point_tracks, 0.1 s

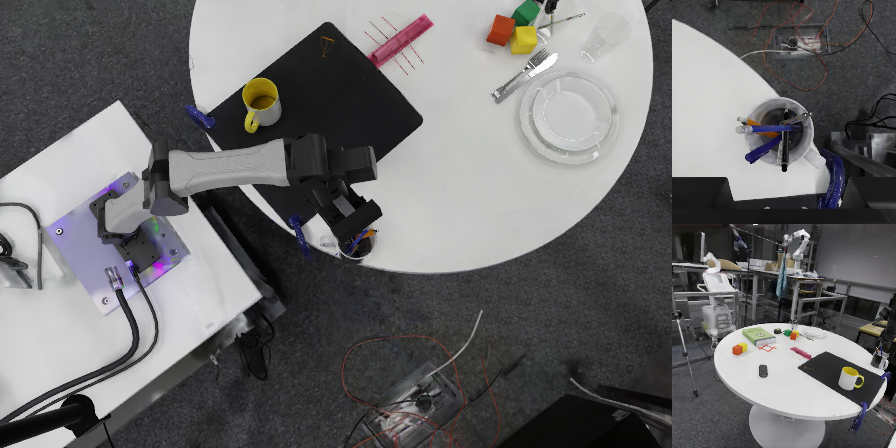R -4 -33 1056, 26 50 83, -81 58 -9, 26. Camera 1208, 1 -20 -98
0: (317.0, 174.0, 0.956)
1: (343.2, 201.5, 1.058)
2: (324.9, 214.5, 1.053)

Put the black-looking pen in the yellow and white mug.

0: (319.3, 178.1, 0.971)
1: (342.3, 206.1, 1.074)
2: (324.1, 218.2, 1.068)
